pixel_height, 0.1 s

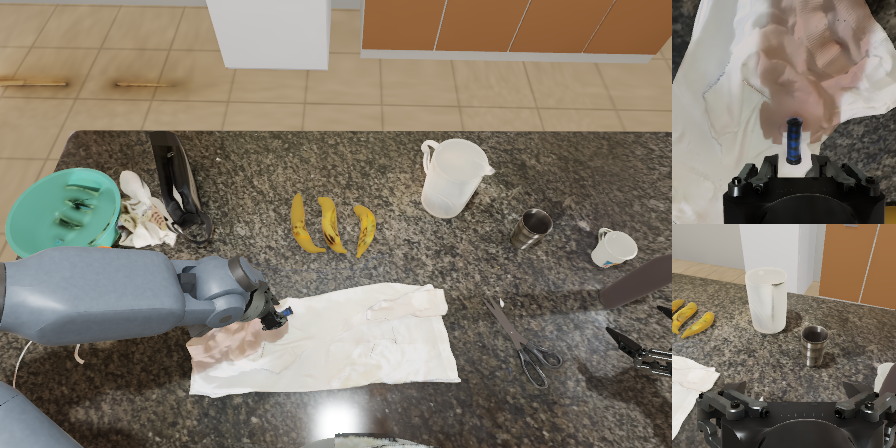R 493 651 185, -29 58 76, 94 1 35, 103. L -119 840 251, 20 96 19, -50 -6 87, 37. Camera 889, 0 87 49, 100 0 0

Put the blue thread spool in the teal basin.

L280314033500500501499
